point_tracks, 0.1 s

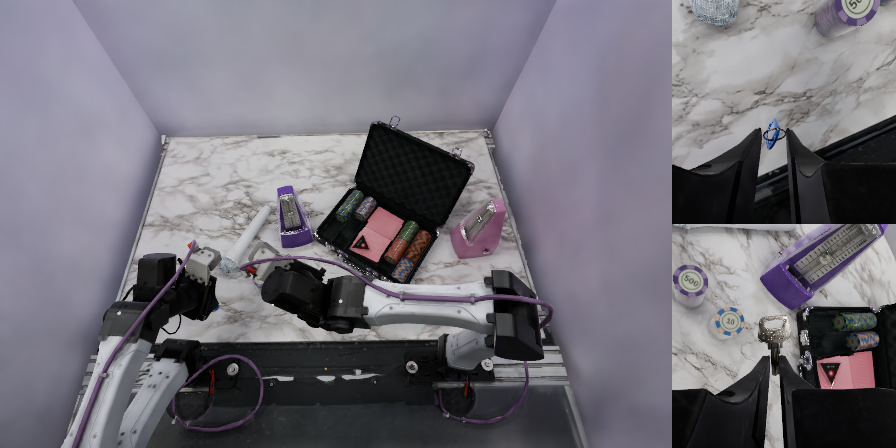R -85 96 767, -44 -37 82, 56 -83 -8, 7. L -298 184 835, 30 -4 95, 91 30 -28, 19. Camera 905, -2 -50 -86
0: (319.2, 297.0, 0.669)
1: (293.9, 272.4, 0.768)
2: (300.6, 262.5, 0.766)
10: (174.3, 315.3, 0.720)
11: (218.2, 303.9, 0.829)
12: (205.0, 297.9, 0.840)

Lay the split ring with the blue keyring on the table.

0: (314.4, 293.2, 0.672)
1: (294.3, 276.1, 0.779)
2: (300.1, 269.2, 0.781)
10: (172.6, 318.0, 0.751)
11: (210.4, 305.5, 0.865)
12: (201.7, 301.6, 0.870)
